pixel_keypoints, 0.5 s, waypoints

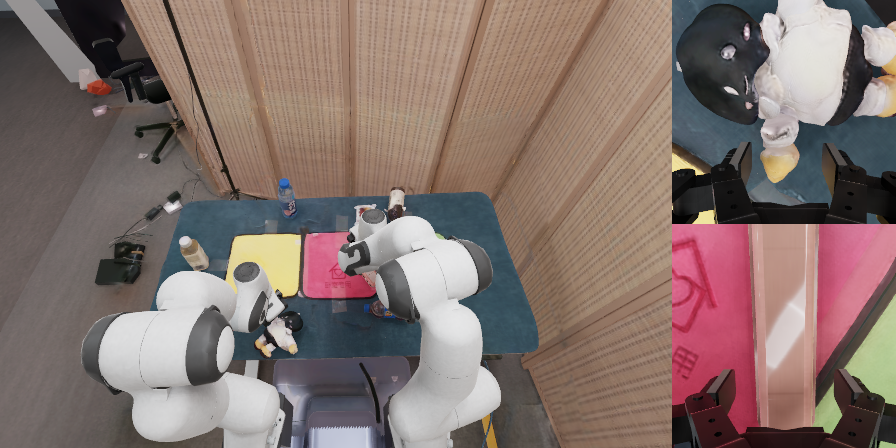R 121 164 1298, 3 57 82, 85 -45 29, 68. L -231 311 1178, 2 56 83, -71 59 -39, 49. Camera 1214, -2 -57 -82

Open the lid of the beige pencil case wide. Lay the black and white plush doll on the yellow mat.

R532543515521575513540558513 L430616522430644521442626518
